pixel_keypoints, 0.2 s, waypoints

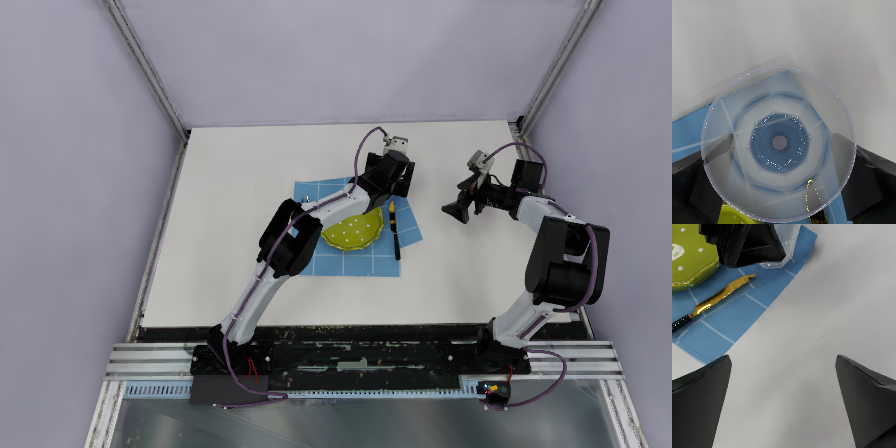R 319 -76 1007, -74 -27 62, 59 -70 40, 88. L 155 -132 1100, 27 -43 86, 95 25 -17, 79. Camera 955, -3 -50 -87

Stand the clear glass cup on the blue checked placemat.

R661474500606481498626438501 L545455503560434506541429498
